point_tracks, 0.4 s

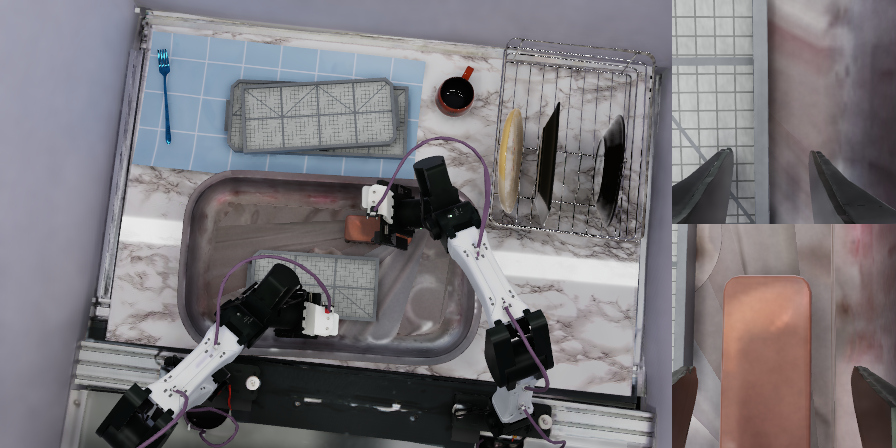R 78 -7 1415, -81 6 58, 6 -98 18, 69. L -53 191 1445, 69 16 71, -6 98 -17, 36. Camera 1505, 0 -14 -99
0: (427.8, 216.8, 1.345)
1: (373.8, 242.7, 1.407)
2: (375.8, 198.9, 1.423)
10: (265.5, 312.9, 1.360)
11: (308.9, 331.1, 1.440)
12: (310.8, 303.5, 1.449)

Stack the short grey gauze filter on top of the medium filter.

0: (427.8, 216.8, 1.345)
1: (373.8, 242.9, 1.407)
2: (375.8, 198.7, 1.423)
10: (265.8, 311.7, 1.375)
11: (309.3, 329.7, 1.454)
12: (311.4, 301.8, 1.463)
